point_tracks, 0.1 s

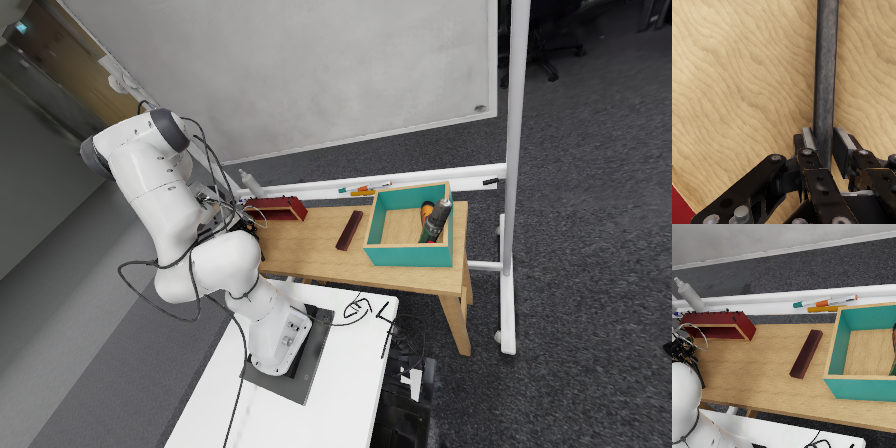R -365 76 1200, 59 63 49, -73 68 0, 19. Camera 700, -41 -59 -69
0: (233.8, 223.9, 1.141)
1: (257.9, 237.9, 1.200)
2: (251.5, 243.9, 1.200)

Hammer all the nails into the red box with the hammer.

0: (233.4, 223.3, 1.149)
1: (255.5, 238.8, 1.210)
2: (252.2, 241.8, 1.210)
